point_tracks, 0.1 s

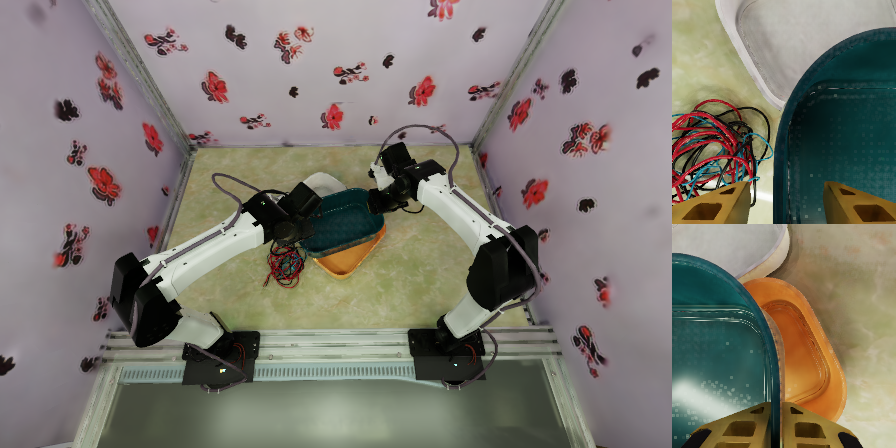R 113 -48 831, -32 23 92, 91 -20 37, 3. L -104 23 786, 5 10 99, 91 -41 -1, 37. Camera 851, 0 -51 -86
0: (396.3, 194.0, 0.721)
1: (371.6, 208.2, 0.827)
2: (378.4, 206.8, 0.835)
10: (288.6, 228.6, 0.667)
11: (307.6, 228.1, 0.786)
12: (288.5, 236.6, 0.786)

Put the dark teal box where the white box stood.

0: (394.8, 195.4, 0.728)
1: (370.6, 209.3, 0.834)
2: (376.7, 208.0, 0.842)
10: (283.9, 227.3, 0.633)
11: (308.5, 225.7, 0.752)
12: (280.5, 238.1, 0.752)
